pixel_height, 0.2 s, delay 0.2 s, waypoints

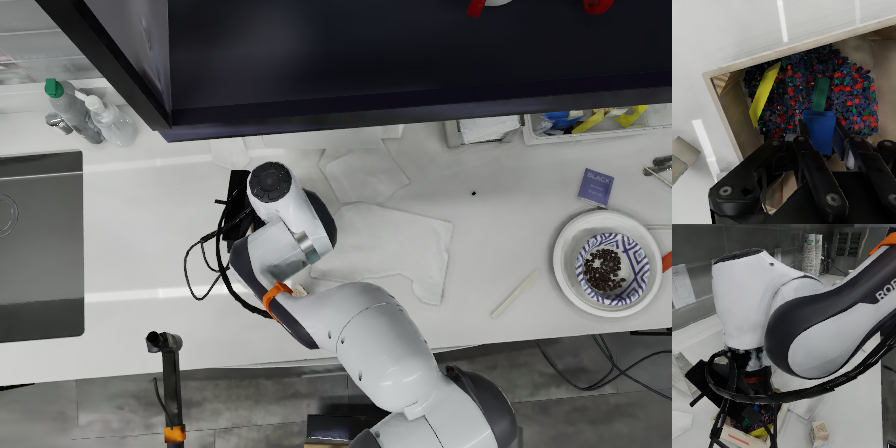R -100 1267 230, 1 100 -1, 11 1 99, 28. Camera 1296, 0 98 18, 100 0 0

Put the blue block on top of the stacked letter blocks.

R286220119501498500473
